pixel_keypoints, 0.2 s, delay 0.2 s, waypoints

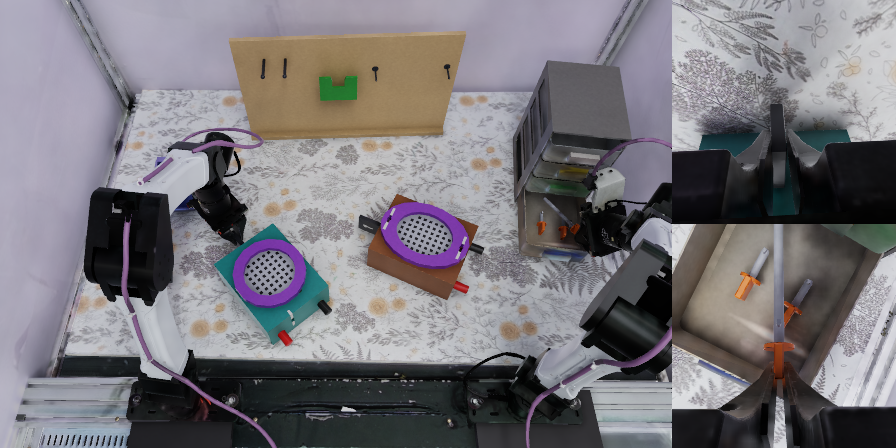R 488 23 1007, -20 -20 96, 94 -32 13, 6. L -213 26 1057, -2 45 89, 75 -58 31, 10. Camera 972, -2 -50 -87

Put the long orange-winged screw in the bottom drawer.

R777535524724516518740507521 L388477501402514500394523503
